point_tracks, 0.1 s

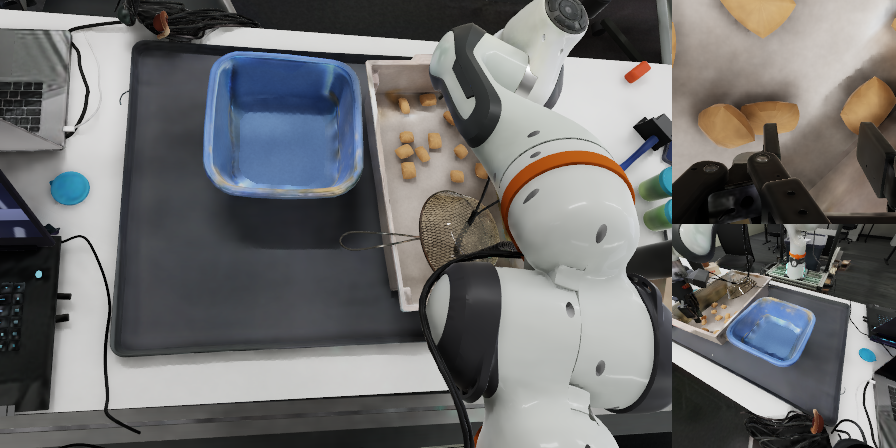R 242 -252 927, -21 10 97, -71 -70 -8, 45. Camera 855, 16 -23 -96
0: (482.1, 78.8, 0.810)
1: (462.6, 114.2, 0.930)
2: (441.0, 91.9, 0.925)

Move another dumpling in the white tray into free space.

0: (491.1, 82.2, 0.807)
1: (464.6, 119.5, 0.924)
2: (448.8, 92.7, 0.921)
